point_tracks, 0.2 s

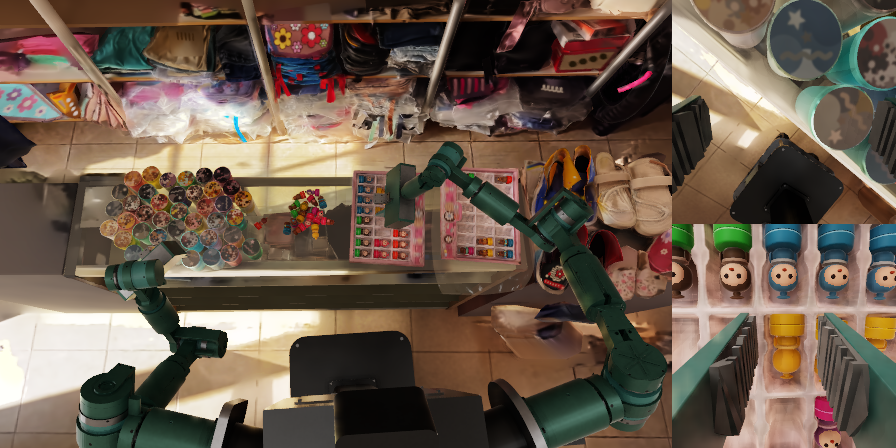R 128 -45 1296, -30 20 93, 6 -97 23, 30. L -430 107 1191, -1 1 100, 74 -68 1, 80. Camera 1272, -1 -30 -95
0: (399.8, 196.9, 1.184)
1: (381.2, 216.5, 1.290)
2: (381.9, 199.5, 1.301)
10: (151.2, 269.5, 1.071)
11: (183.9, 252.2, 1.191)
12: (155.2, 278.4, 1.190)

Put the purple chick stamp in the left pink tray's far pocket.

0: (400.9, 194.2, 1.165)
1: (381.8, 217.9, 1.269)
2: (382.8, 193.6, 1.285)
10: (151.2, 269.4, 1.071)
11: (183.9, 252.1, 1.191)
12: (155.2, 278.3, 1.190)
